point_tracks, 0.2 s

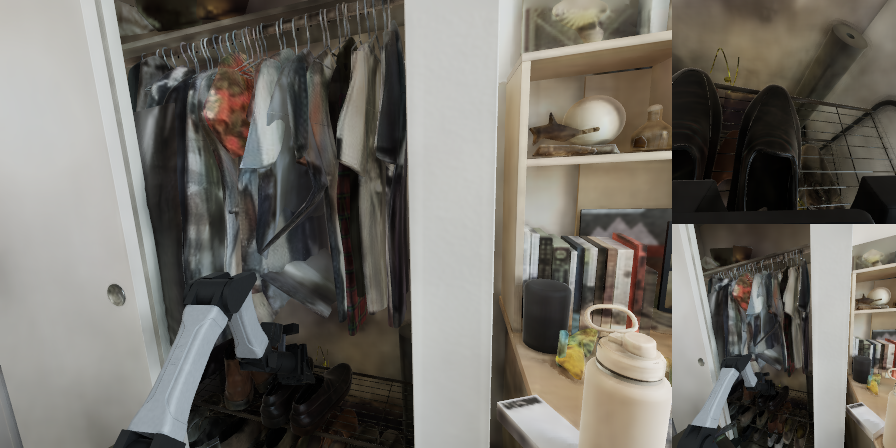R -84 462 948, 54 40 74, 84 -31 -45, 34. Camera 492, -6 -98 -18
0: (279.9, 380.0, 0.859)
1: (300.2, 382.4, 0.960)
2: (314.8, 380.7, 0.936)

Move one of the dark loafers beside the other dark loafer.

0: (282.8, 378.6, 0.862)
1: (302.7, 381.4, 0.963)
2: (317.4, 379.7, 0.938)
